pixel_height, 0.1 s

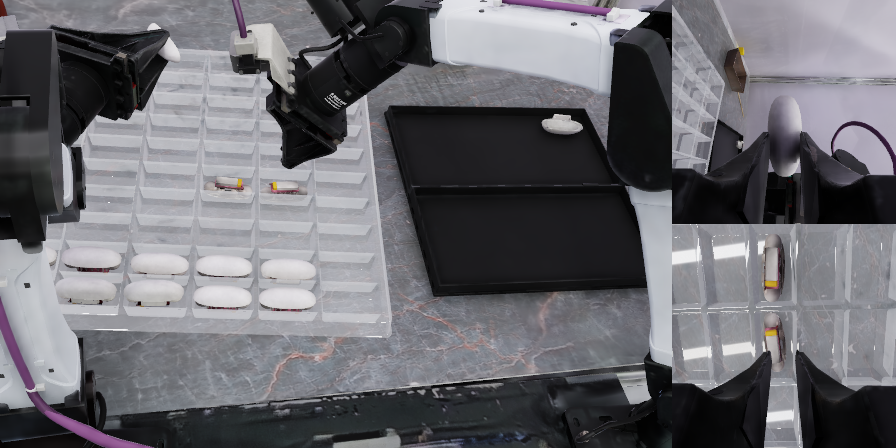R 41 634 625, -61 79 -1, -4 -2 100, 20. L -117 531 658, 29 2 96, -1 -100 2, 22. Camera 713, 12 77 63, 99 -16 0

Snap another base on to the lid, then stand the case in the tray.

R286156073500497498499 L155049180499500500478
